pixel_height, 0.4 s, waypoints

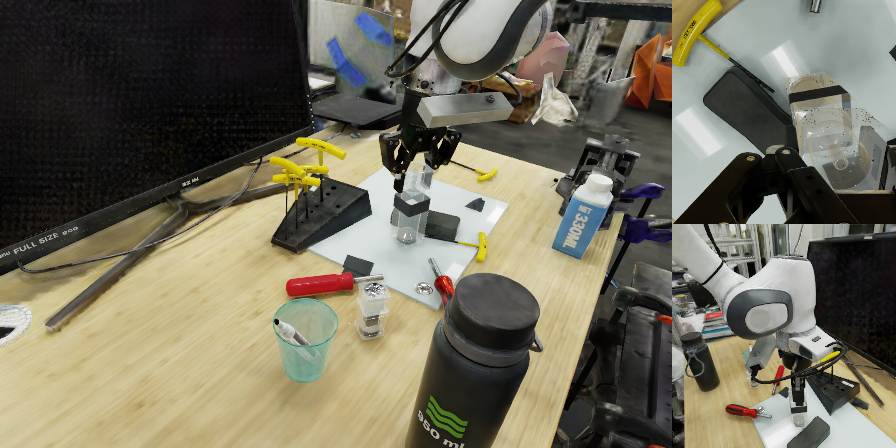R 152 351 665, -1 100 1, -93 -1 -36, 49. Camera 472, 3 55 83, 100 -6 0

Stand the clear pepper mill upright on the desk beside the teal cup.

R413184122500500499459
